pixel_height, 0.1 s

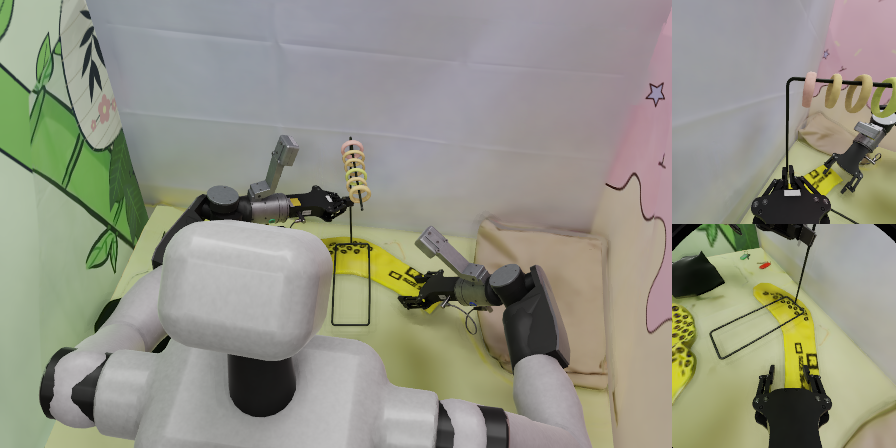R 157 1210 854, -59 67 45, 60 0 80, 52. L 25 1086 983, 90 26 34, 38 -14 -91, 4. Camera 1241, 0 76 65, 100 0 0

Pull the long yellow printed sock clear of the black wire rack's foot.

R412291024 L348201155500500500496
